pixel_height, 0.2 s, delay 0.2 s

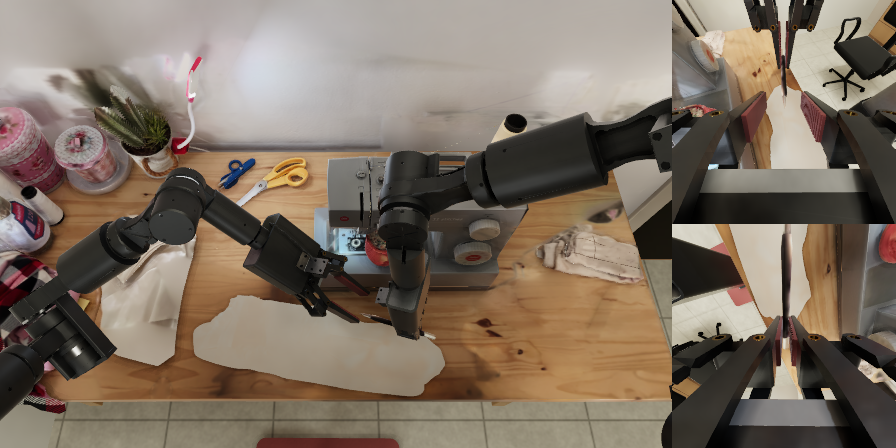R 138 866 246, 17 98 -5, 31 0 95, 8. L 34 841 284, 69 67 -26, -35 0 -94, 45. Camera 1050, 0 88 47, 100 0 0

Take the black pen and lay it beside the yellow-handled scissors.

R411330184500500501492 L359306208500502500501
